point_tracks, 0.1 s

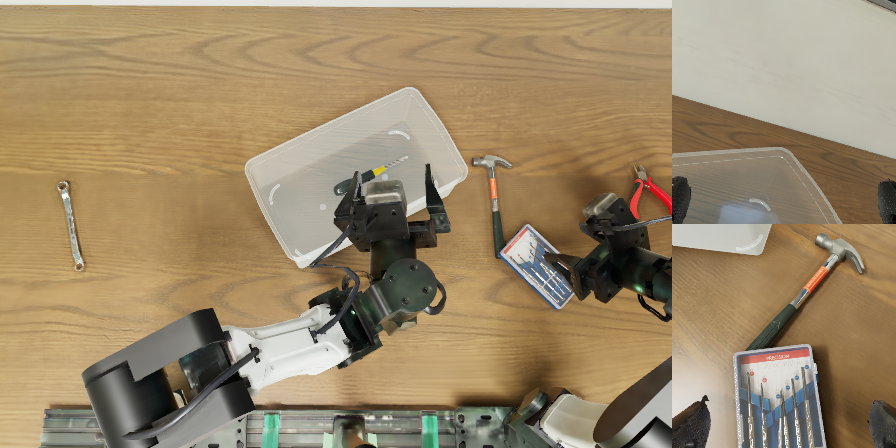R 342 29 824, -49 -28 82, 77 -59 26, 74. L 74 -61 735, 3 -94 35, 95 -7 -29, 90. Camera 903, 0 -31 -95
0: (647.1, 272.9, 0.725)
1: (548.0, 263.5, 0.812)
2: (590.4, 225.2, 0.836)
10: (392.7, 265.9, 0.692)
11: (434.9, 173.3, 0.719)
12: (352.2, 181.7, 0.751)

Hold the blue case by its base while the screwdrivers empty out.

0: (662.4, 294.0, 0.733)
1: (560.2, 283.1, 0.813)
2: (600.4, 240.1, 0.839)
10: (392.7, 265.7, 0.692)
11: (434.8, 173.1, 0.718)
12: (352.0, 181.5, 0.751)
